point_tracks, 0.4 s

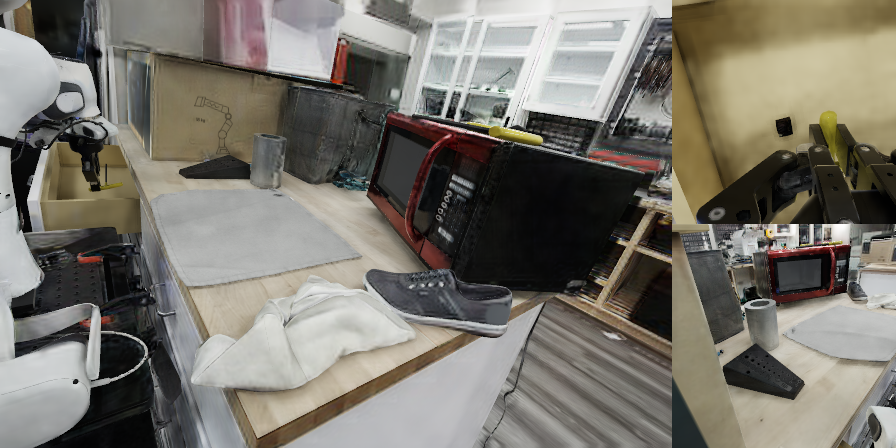R -710 -113 960, -19 83 52, -44 -55 71, 13. Camera 310, 18 -91 -37
0: (87.3, 147.0, 0.897)
1: (95.2, 188.5, 0.948)
2: (96.2, 183.3, 0.972)

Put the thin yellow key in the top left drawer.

0: (94.9, 166.3, 0.945)
1: (103.2, 203.2, 1.004)
2: (103.4, 199.8, 1.018)
